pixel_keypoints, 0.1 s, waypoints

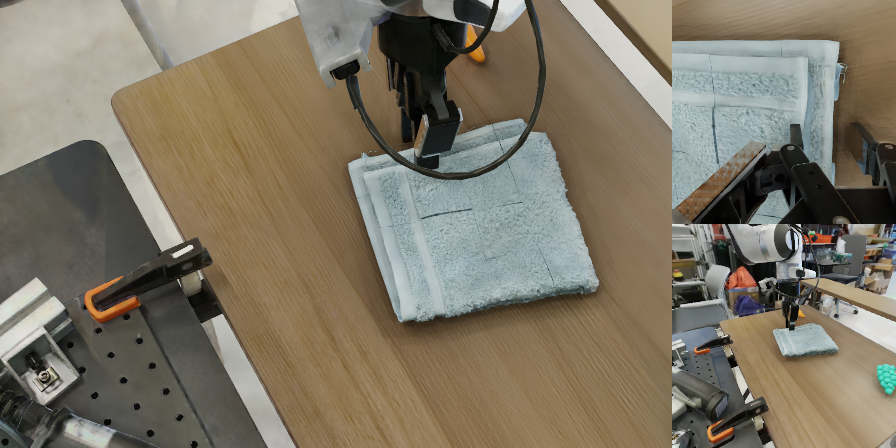R 76 -72 965, 4 69 72, -23 -70 68, 40. Camera 811, 0 -51 -86

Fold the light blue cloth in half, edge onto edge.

R586224499593418498573350501
